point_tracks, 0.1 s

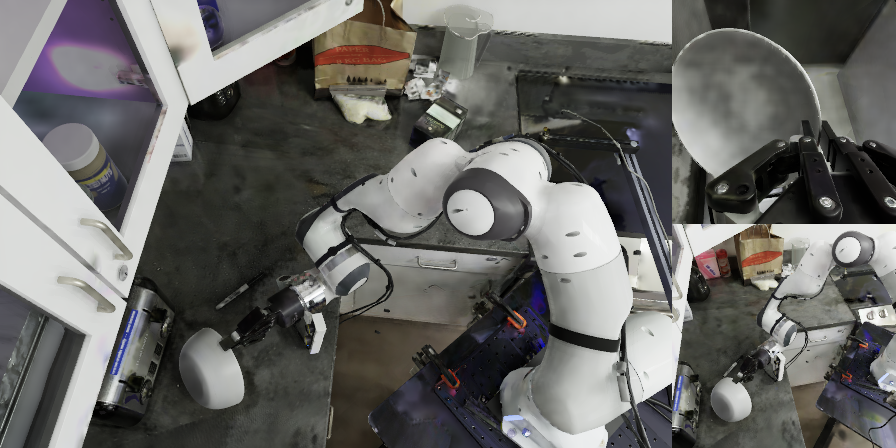R -215 241 1004, -77 47 -43, 13 -54 -83, 13. Camera 1152, 0 -45 -89
0: (277.1, 312.7, 1.056)
1: (227.7, 348.4, 1.017)
2: (226.9, 342.6, 0.990)

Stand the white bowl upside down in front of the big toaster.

0: (291.6, 304.7, 1.071)
1: (246.3, 343.2, 1.053)
2: (243.3, 338.1, 1.017)
